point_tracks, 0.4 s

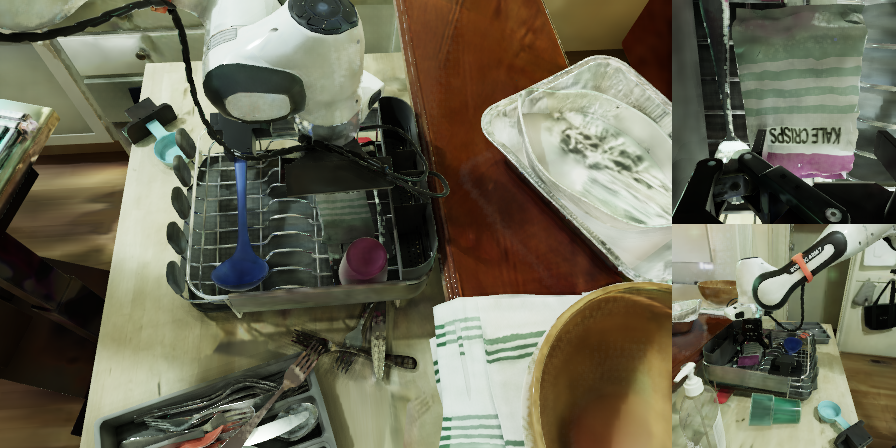R -11 -56 778, 0 46 89, -100 9 -4, 84. Camera 752, 0 -46 -89
0: (327.9, 144.9, 0.671)
1: (360.9, 187.1, 0.780)
2: (297.2, 192.3, 0.776)

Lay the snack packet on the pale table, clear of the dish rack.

0: (332.4, 144.1, 0.677)
1: (363.0, 186.7, 0.786)
2: (299.8, 190.8, 0.780)
